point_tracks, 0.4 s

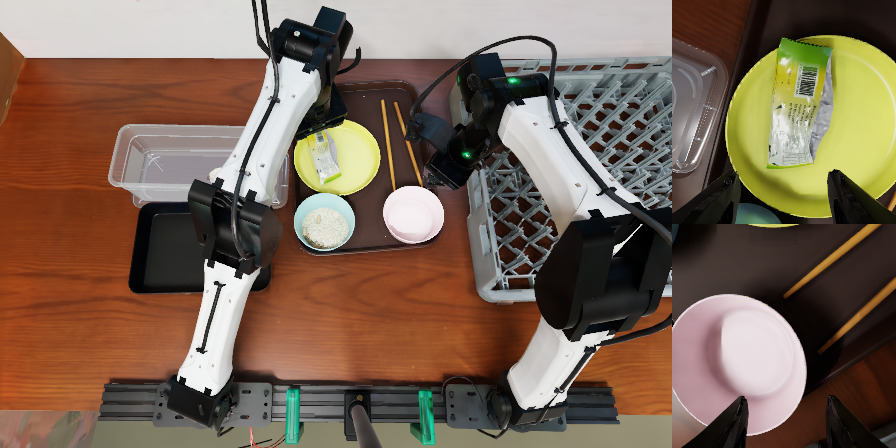R 180 -88 739, -28 30 91, 54 -73 41, 36. L -40 -182 759, -4 15 99, 92 -39 9, 42. Camera 792, 0 -33 -94
0: (472.5, 144.6, 0.629)
1: (427.2, 186.5, 0.727)
2: (440.7, 165.7, 0.750)
10: (313.5, 98.0, 0.641)
11: (329.7, 121.4, 0.762)
12: (299.5, 133.3, 0.756)

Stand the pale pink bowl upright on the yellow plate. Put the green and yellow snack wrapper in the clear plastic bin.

0: (472.5, 144.6, 0.629)
1: (427.2, 186.5, 0.727)
2: (440.8, 165.6, 0.750)
10: (323.2, 104.9, 0.661)
11: (337.0, 129.0, 0.782)
12: (306.3, 138.2, 0.776)
